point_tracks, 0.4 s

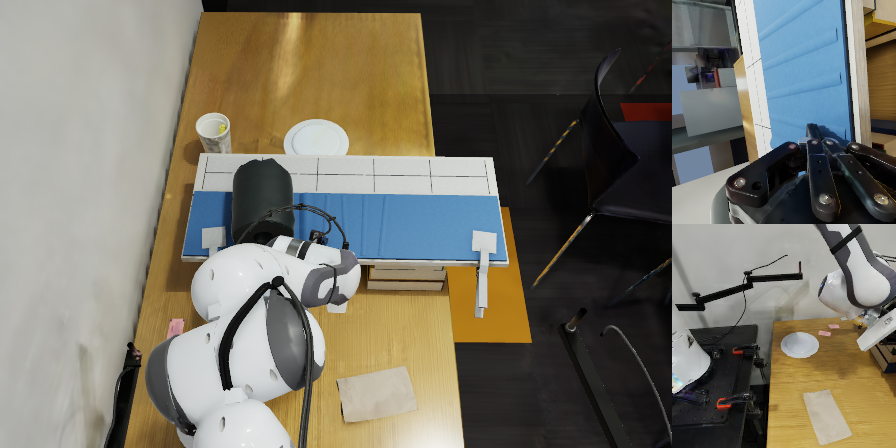R -30 39 1404, 25 -42 87, -14 87 46, 0. Camera 1369, 0 -56 -83
0: (307.3, 266.9, 1.299)
1: (323.3, 237.5, 1.399)
2: (322.1, 245.1, 1.408)

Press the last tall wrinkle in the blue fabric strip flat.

0: (294.6, 272.6, 1.288)
1: (309.0, 241.0, 1.388)
2: (308.3, 248.7, 1.398)
